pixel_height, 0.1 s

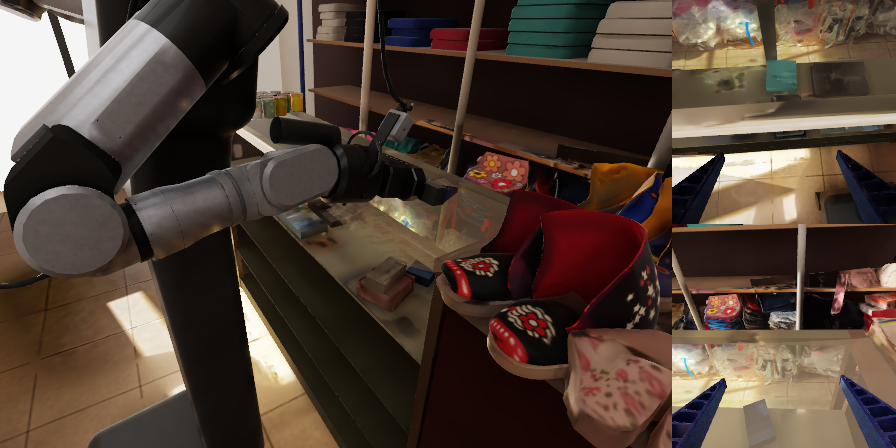R 173 253 620, 81 19 56, 57 0 -82, 103. L -295 261 1110, 58 75 32, 48 0 -88, 103. Camera 553, 0 49 87, 100 0 0

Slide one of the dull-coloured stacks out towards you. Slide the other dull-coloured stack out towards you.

R424182298501499499500 L238123283499499499500
